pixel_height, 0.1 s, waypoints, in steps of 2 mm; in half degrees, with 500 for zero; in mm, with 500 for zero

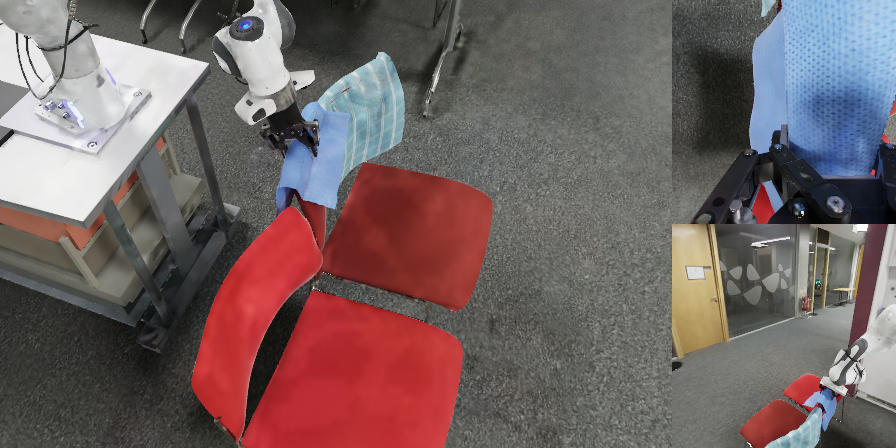R -79 923 891, 26 96 -4, 95 -27 -15, 60. Camera 1705, 0 80 60, 100 0 0

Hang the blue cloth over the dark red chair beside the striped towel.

R301155392501499500464
